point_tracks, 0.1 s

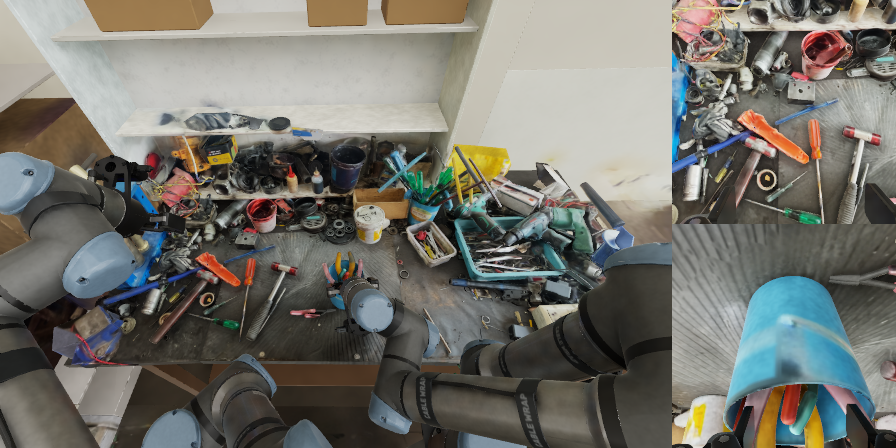R 34 172 880, -12 1 99, -98 12 -12, 65. L -383 13 659, 2 21 98, 100 -2 -1, 87. Camera 923, -2 -65 -76
0: (355.1, 290.9, 0.761)
1: (361.5, 280.3, 0.885)
2: (333.2, 284.5, 0.875)
10: (124.4, 217.6, 0.542)
11: (187.0, 229.5, 0.658)
12: (138.9, 230.5, 0.660)

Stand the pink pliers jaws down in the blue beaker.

0: (355.8, 291.0, 0.751)
1: (362.3, 280.2, 0.875)
2: (333.5, 284.5, 0.864)
10: (124.4, 217.6, 0.542)
11: (187.1, 229.5, 0.658)
12: (138.8, 230.5, 0.660)
